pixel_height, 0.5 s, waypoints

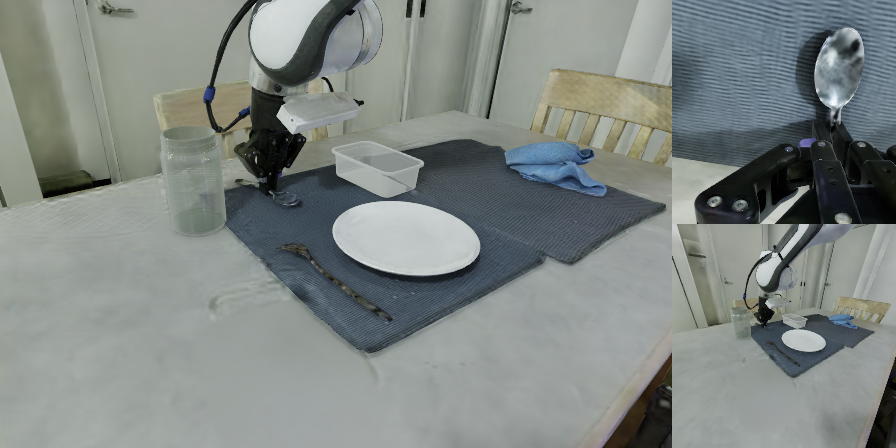R -101 303 689, -13 98 12, -67 0 -74, 10. Camera 321, 2 47 88, 100 -4 0

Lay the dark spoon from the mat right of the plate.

R300153089500502500491
